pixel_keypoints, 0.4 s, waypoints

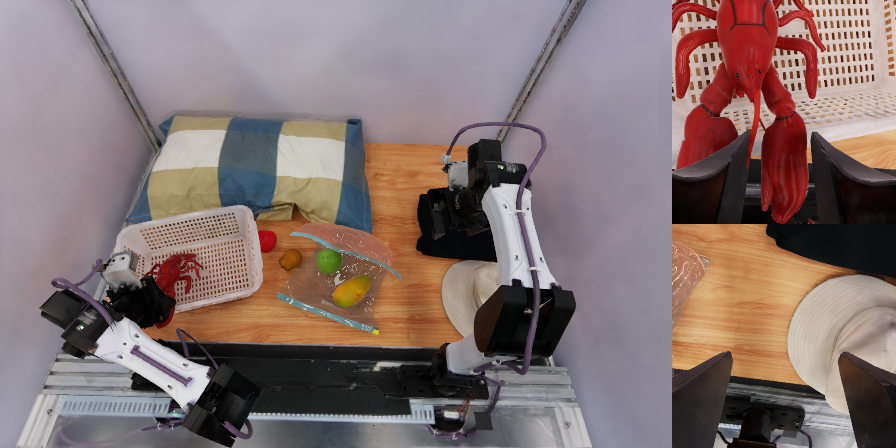R 272 17 843, -8 24 97, 99 -11 11, 81. L -391 175 807, 7 -28 96, 97 -21 -13, 42. Camera 919, 2 -54 -84

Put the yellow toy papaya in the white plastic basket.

R638491500596514500635507499 L267630431323588440295598446
